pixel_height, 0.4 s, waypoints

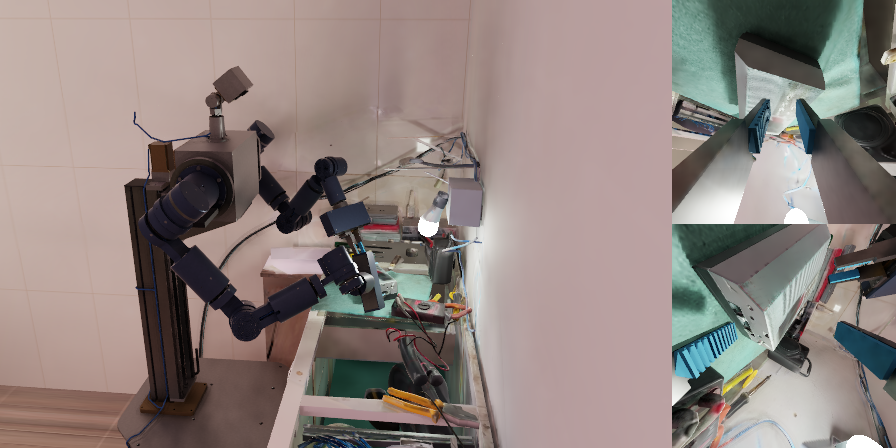R 125 766 1622, 29 36 89, -22 -88 43, 92. L 79 750 1776, 39 82 -42, 74 0 68, 25. Camera 845, 0 34 94, 100 0 0

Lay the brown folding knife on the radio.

R378270112500500500499 L361243131500500500501
